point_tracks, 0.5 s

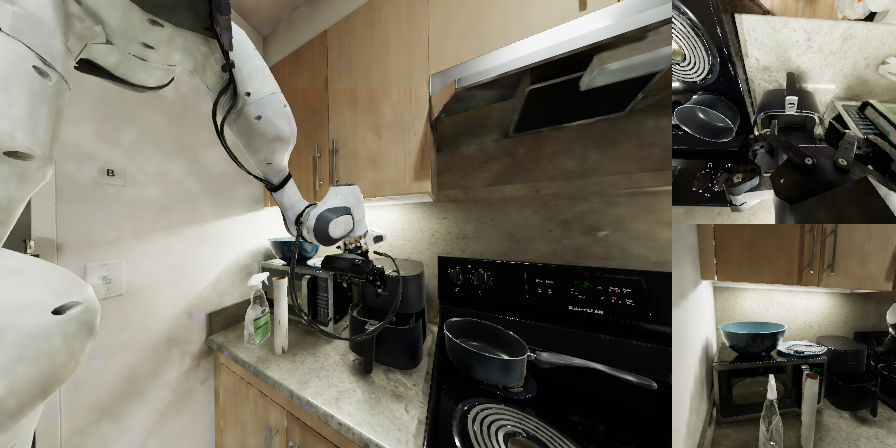R 87 219 581, 20 93 32, -87 2 49, 88. Camera 483, -2 -100 0
0: (357.7, 261.4, 0.543)
1: (381.3, 298.0, 0.554)
2: (348.3, 292.1, 0.608)

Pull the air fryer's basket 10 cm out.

0: (356.0, 261.4, 0.538)
1: (379.6, 298.8, 0.549)
2: (346.6, 292.3, 0.603)
